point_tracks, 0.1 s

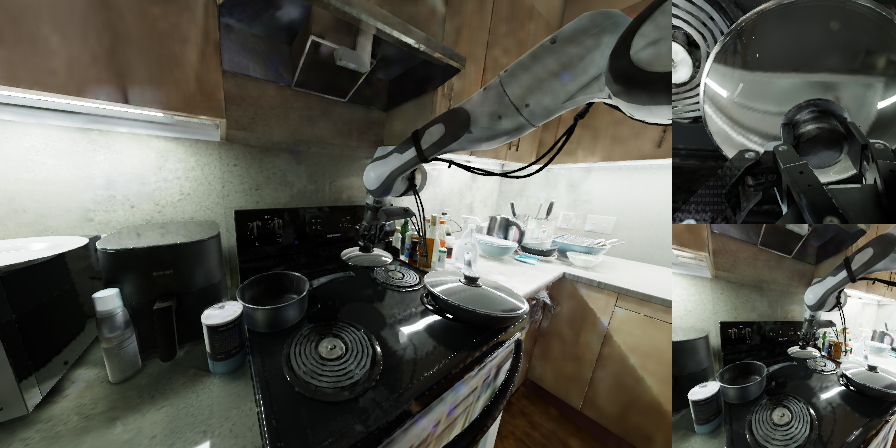R 113 83 722, -14 91 39, -82 11 -56, 42. Camera 377, 2 -98 -20
0: (373.9, 216.4, 0.675)
1: (373.0, 245.4, 0.739)
2: (360.4, 248.4, 0.704)

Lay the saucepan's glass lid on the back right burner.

0: (379.8, 220.1, 0.698)
1: (374.8, 248.7, 0.752)
2: (370.6, 249.7, 0.740)
